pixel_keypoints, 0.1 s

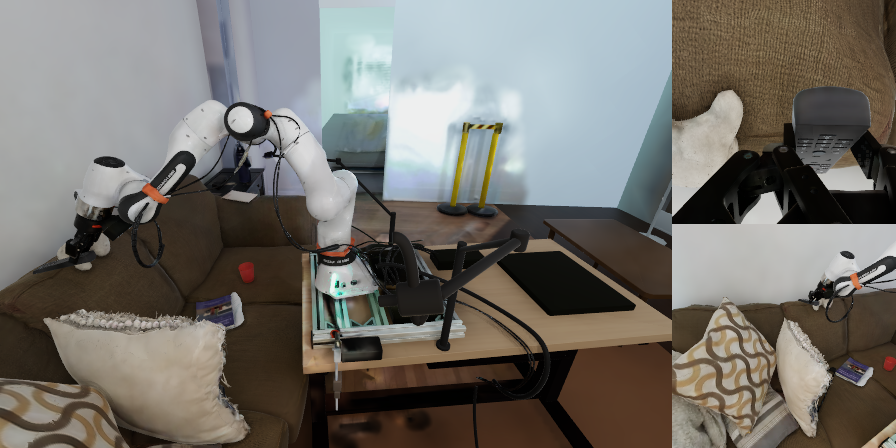R -800 99 1008, -51 80 32, 6 40 -91, 46. Camera 992, 0 -90 -43

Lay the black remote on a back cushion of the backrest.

R240509496231549477226555514
